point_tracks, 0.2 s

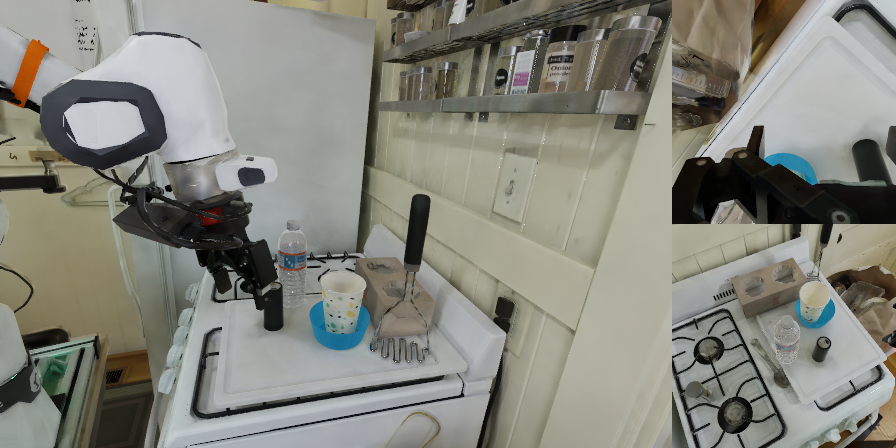R -137 112 493, 15 92 38, -79 -12 60, 86. Camera 493, 6 -94 -32
0: (222.1, 225.6, 0.448)
1: (267.9, 309.0, 0.461)
2: (223.5, 290.3, 0.525)

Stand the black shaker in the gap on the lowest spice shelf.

0: (222.3, 237.2, 0.451)
1: (279.5, 302.9, 0.497)
2: (226.9, 288.8, 0.544)
